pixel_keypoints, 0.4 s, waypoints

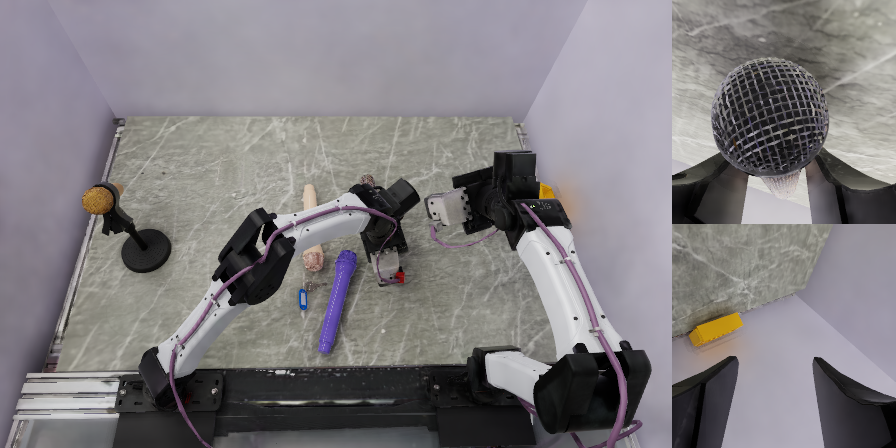R 304 -71 903, -7 -22 97, -29 -93 -23, 57. L 109 16 1077, 23 33 92, -95 29 13, 39. Camera 964, 3 -51 -86

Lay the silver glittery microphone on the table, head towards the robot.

R679461500656471499648421501 L542488507545514506558509507
